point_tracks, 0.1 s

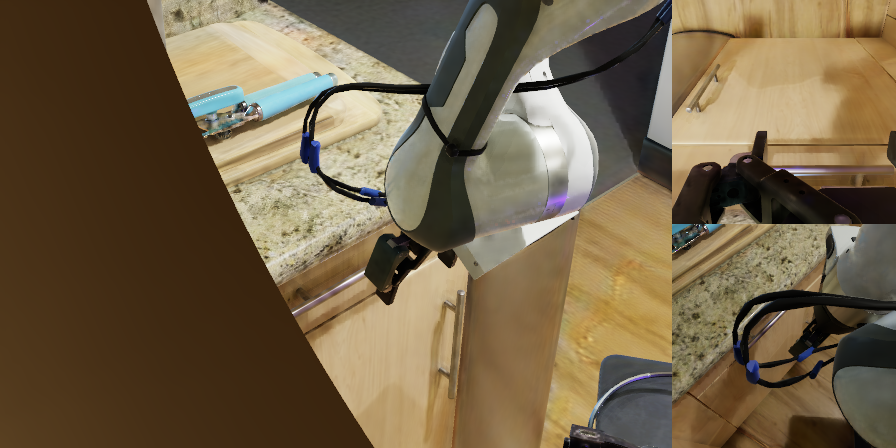R 85 61 1177, -16 65 74, -75 40 -52, 88. Camera 743, 0 -79 -61
0: (441.4, 207.1, 1.087)
1: (450.3, 259.5, 1.205)
2: (377.9, 303.0, 1.149)

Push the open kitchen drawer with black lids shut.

done
